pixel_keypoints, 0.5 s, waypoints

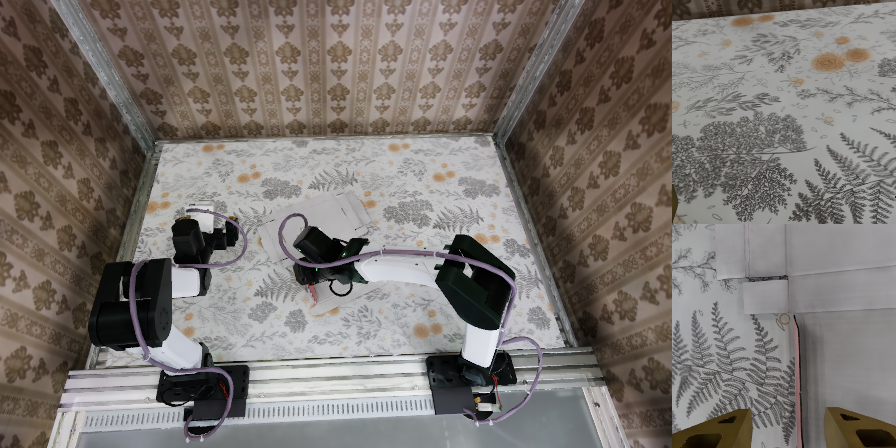R -71 116 949, -43 17 89, 86 -21 46, 29. L -331 -11 996, -6 -57 82, 100 1 8, 93. Camera 935, 1 -52 -86

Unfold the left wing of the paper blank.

R480561520457570523477560522 L366536500400494500353494500
